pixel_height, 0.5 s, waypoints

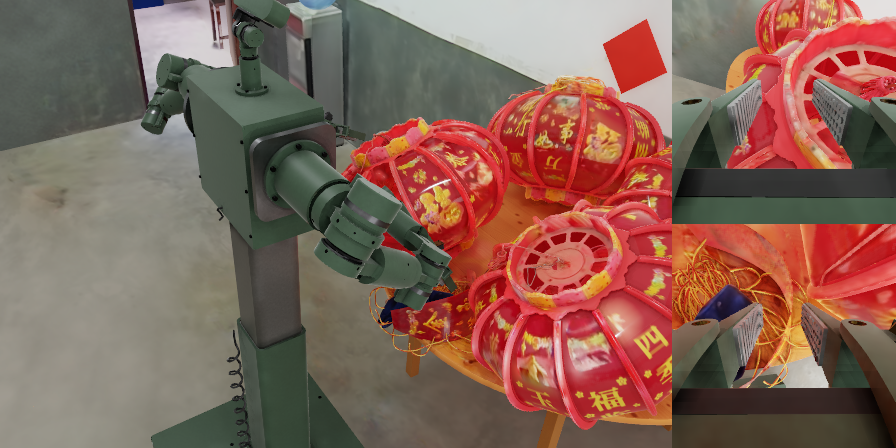R 311 1125 1350, 52 85 2, 42 -23 -88, 37. L 71 928 1868, 89 38 25, 41 -45 -79, 49. Base. Head 0 34. Camera 1298, 0 56 83, 100 0 0

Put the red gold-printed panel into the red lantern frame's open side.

R455296127500500500502 L372141350500500500501 B500500500
